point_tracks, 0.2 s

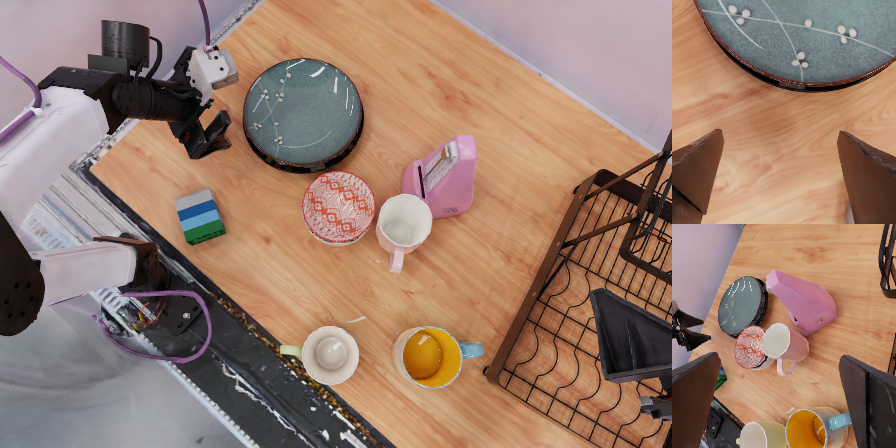R 269 80 397, 0 -85 53, 80 32 51, 86. L -201 -174 745, 61 -12 78, 45 87 -21, 86. Camera 763, 0 -25 -97
0: (694.0, 465.6, 0.333)
1: (607.5, 299.9, 0.370)
2: (661.2, 325.2, 0.423)
10: (150.0, 115.8, 0.651)
11: (229.1, 146.8, 0.734)
12: (204.7, 95.2, 0.756)

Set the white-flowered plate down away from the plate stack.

10: (149.8, 120.2, 0.660)
11: (227.1, 155.7, 0.740)
12: (207.9, 103.4, 0.766)
